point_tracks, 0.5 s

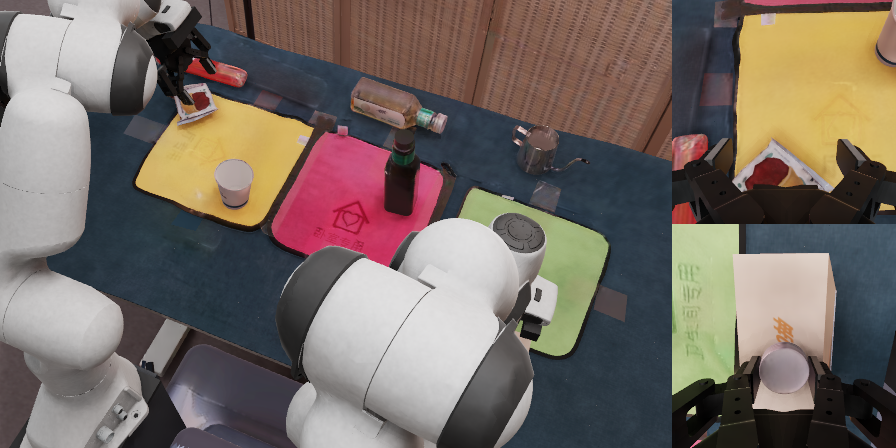R 236 186 1227, 0 53 85, -33 80 -51, 37. L -278 -284 1513, 44 62 65, -41 78 -47, 85. Camera 1226, 0 -54 -84
0: (490.2, 303.3, 1.126)
1: (481.1, 320.3, 1.242)
2: (473.1, 350.4, 1.213)
10: (166.4, 40.5, 1.435)
11: (187.9, 104.1, 1.488)
12: (213.0, 68.9, 1.538)

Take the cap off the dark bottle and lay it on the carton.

0: (490.0, 303.2, 1.126)
1: (478.4, 329.9, 1.233)
2: (475.6, 340.4, 1.222)
10: (149.9, 27.2, 1.452)
11: (164.0, 90.8, 1.515)
12: (190.5, 57.2, 1.565)
